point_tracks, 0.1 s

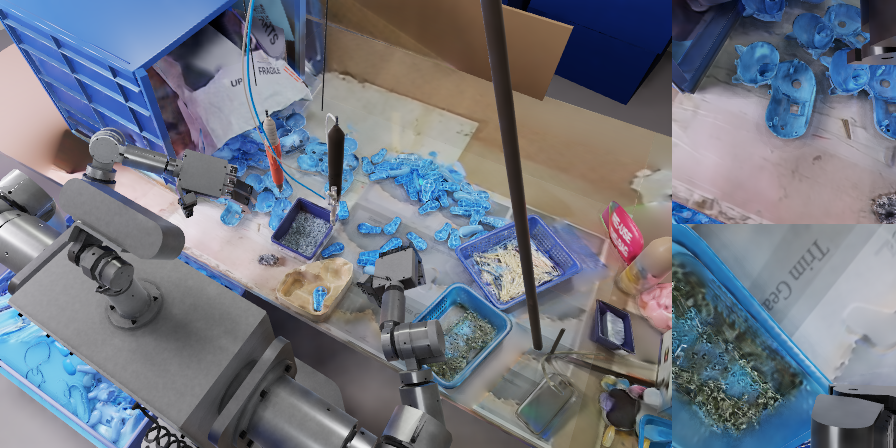R 162 165 1194, 28 67 68, -54 70 -47, 81, tips -59 -48 147, -83 -140 146, -59 -158 143, -6 -90 64. L -317 -54 1239, -34 45 83, 86 -20 47, 122, tips -61 49 146, -90 185 128, -70 213 122, -11 105 32. Camera 1211, -1 -58 -82
0: (391.2, 260.2, 1.112)
1: (410.4, 274.9, 1.218)
2: (391.0, 305.8, 1.171)
3: (-0.059, -0.048, 0.147)
4: (-0.083, -0.140, 0.146)
5: (-0.059, -0.158, 0.143)
6: (-0.006, -0.090, 0.064)
10: (220.1, 178.6, 1.139)
11: (239.7, 198.1, 1.272)
12: (185.8, 208.1, 1.205)
13: (-0.061, 0.049, 0.146)
14: (-0.090, 0.185, 0.128)
15: (-0.070, 0.213, 0.122)
16: (-0.011, 0.105, 0.032)

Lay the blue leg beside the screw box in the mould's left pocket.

0: (420.8, 254.5, 1.081)
1: (439.8, 269.8, 1.185)
2: (417.7, 301.2, 1.142)
5: (-0.058, -0.158, 0.143)
10: (220.1, 178.6, 1.139)
11: (240.0, 198.1, 1.272)
12: (185.5, 208.1, 1.205)
13: (-0.061, 0.050, 0.146)
